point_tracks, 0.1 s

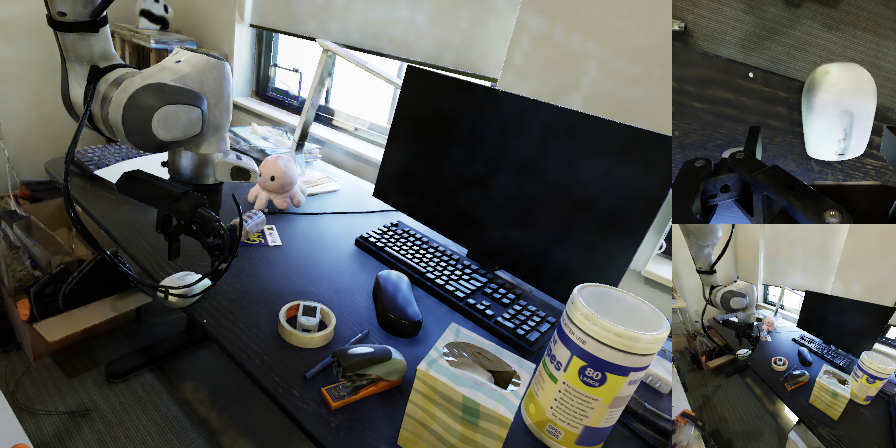R -237 76 742, -16 90 41, -88 -32 35, 87. Camera 483, 15 -89 -43
0: (197.1, 204.2, 0.693)
1: (219.8, 281.3, 0.724)
2: (170.7, 258.3, 0.761)

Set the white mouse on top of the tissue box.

0: (185.5, 198.8, 0.688)
1: (210.7, 276.1, 0.720)
2: (161.6, 253.9, 0.758)
